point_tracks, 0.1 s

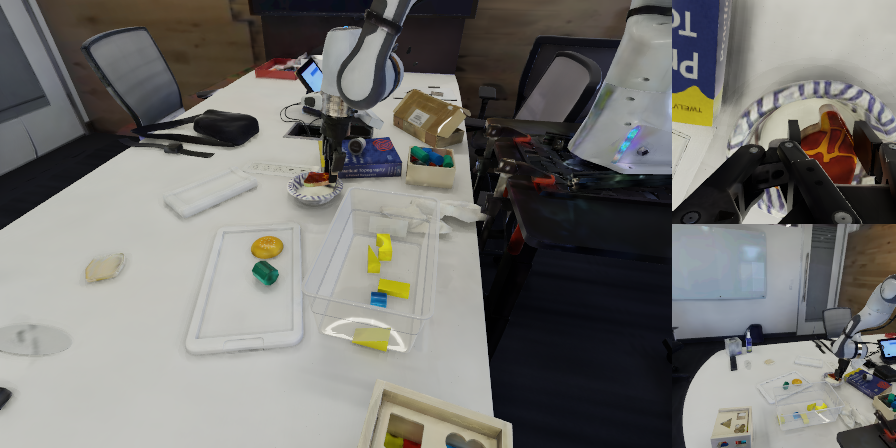R -15 -133 917, -10 81 58, 26 58 -77, 43. Camera 510, 0 -80 -60
0: (335.0, 131.1, 0.847)
1: (327.8, 169.0, 0.941)
2: (333.5, 180.1, 0.893)

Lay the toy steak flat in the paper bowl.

0: (330.0, 129.2, 0.849)
1: (323.9, 170.6, 0.926)
2: (326.0, 174.7, 0.908)
